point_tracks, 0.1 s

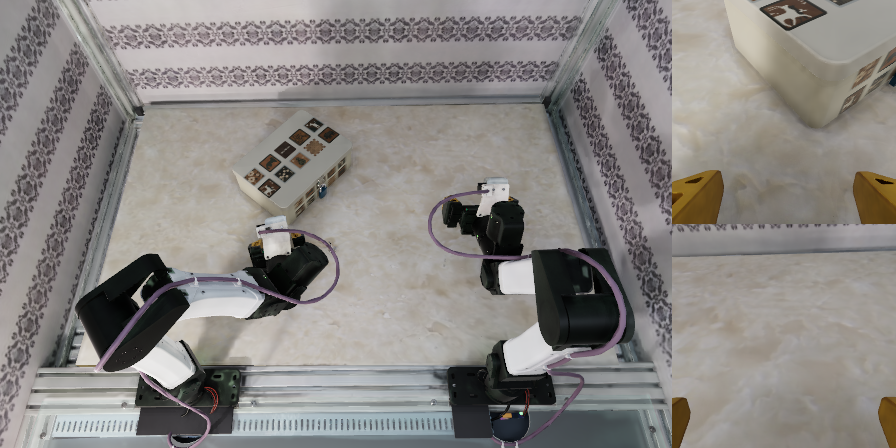R 305 -53 1016, -3 -63 78, 100 -2 3, 93. L -126 37 993, -18 -51 84, 98 -21 8, 61. Camera 953, -2 -49 -87
0: (490.4, 235.2, 0.923)
1: (449.0, 200.4, 1.015)
2: (499.9, 199.5, 1.018)
10: (281.9, 275.3, 0.892)
11: (296.0, 237.5, 0.996)
12: (259.1, 245.3, 0.990)

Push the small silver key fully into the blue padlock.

10: (294.1, 279.7, 0.887)
11: (296.6, 242.2, 0.992)
12: (265.6, 252.5, 0.980)
